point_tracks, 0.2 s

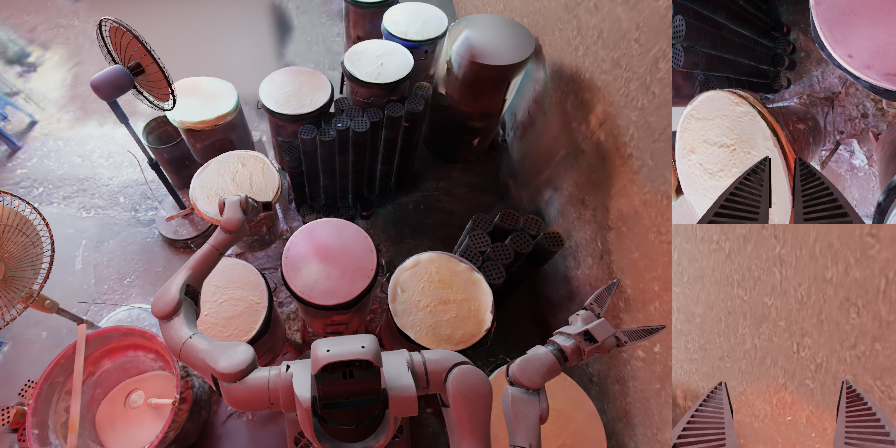R 729 194 896, 88 -45 14, 46 76 -46, 119. L -316 -43 1440, -5 3 100, 12 99 -2, 25. Camera 1344, -2 -51 -86
0: (598.6, 328.4, 0.879)
1: (614.3, 280.4, 0.928)
2: (662.3, 329.9, 0.864)
10: (248.9, 210.8, 1.320)
11: (255.2, 218.6, 1.439)
12: (253.9, 207.2, 1.441)

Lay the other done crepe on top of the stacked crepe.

10: (278.7, 212.5, 1.319)
11: (285.1, 219.7, 1.439)
12: (286.0, 207.8, 1.439)
